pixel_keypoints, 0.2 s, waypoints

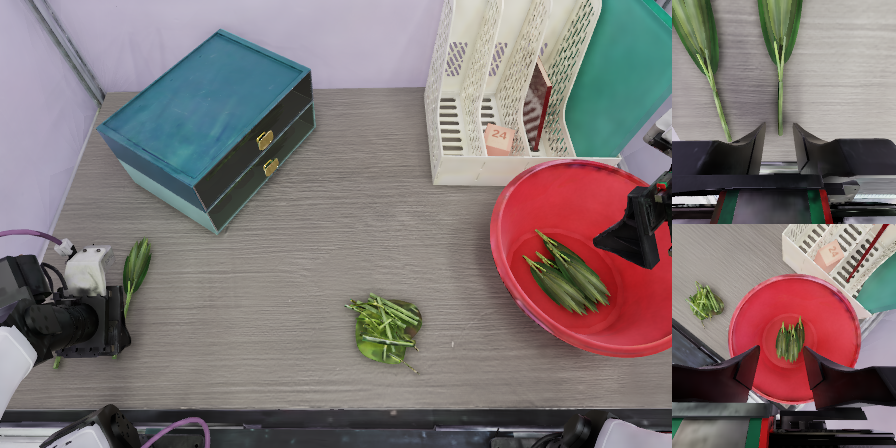R 377 -1 561, -46 -15 88, 77 -55 32, 71. L -365 185 688, 1 9 100, 100 -3 -1, 40. Camera 707, -2 -50 -86

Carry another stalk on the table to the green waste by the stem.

R879523500760529499800471501 L236689520298668516266669516
